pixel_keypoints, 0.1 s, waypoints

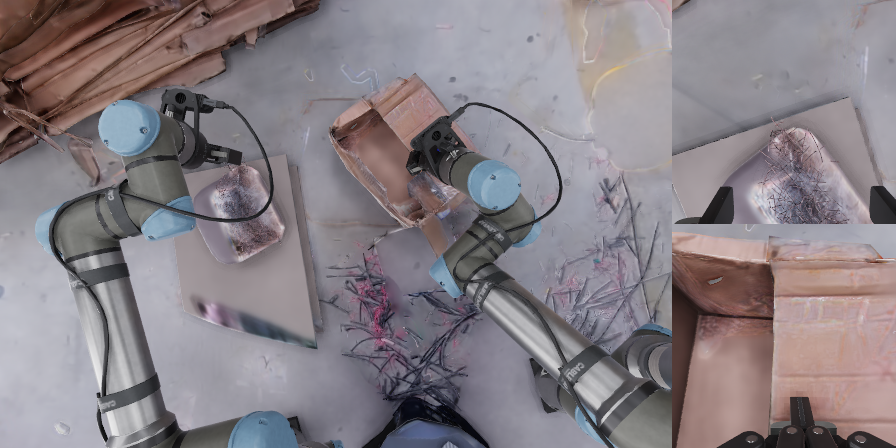R 185 -182 958, -26 -41 87, 77 -63 -7, 0. L -253 -141 875, 11 -5 99, 98 17 -10, 88. Camera 1110, -10 1 -100

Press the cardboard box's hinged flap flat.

R610406478576393482591374480 L354388500404405500356394500
